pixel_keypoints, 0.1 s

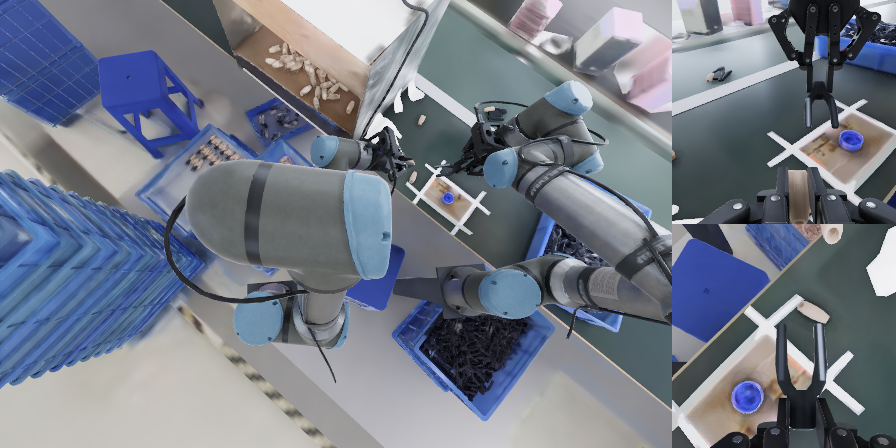R 387 -177 811, -33 25 91, -7 -97 24, 22. L 222 -191 800, 85 -3 53, 17 97 -20, 17. Camera 854, 5 -21 -98

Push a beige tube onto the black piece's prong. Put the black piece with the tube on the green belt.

R652375509617410502615401495 L544401501575411503573403499
